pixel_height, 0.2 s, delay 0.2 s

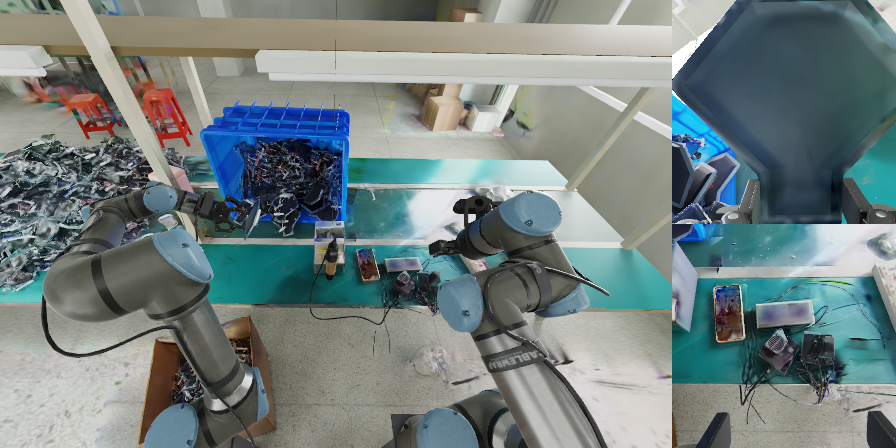R 315 561 445, 0 89 45, 100 -1 1, 88. L -329 711 713, 84 53 9, -21 49 -85, 56. Camera 967, 1 71 70, 100 -1 0

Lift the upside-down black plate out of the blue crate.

R451254407500500500501 L247227315484512467460
